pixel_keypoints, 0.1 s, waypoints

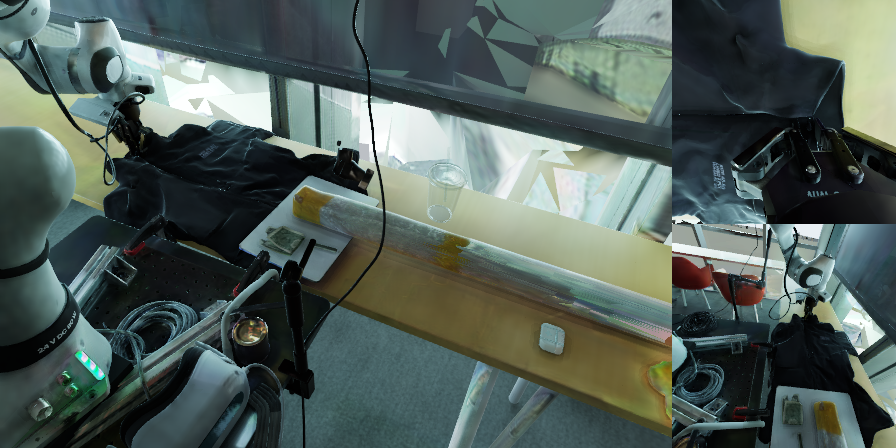R -519 -185 1255, 1 74 67, -90 -29 33, 27. Camera 745, 0 -74 -67

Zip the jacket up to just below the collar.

R289332497311397496296390498
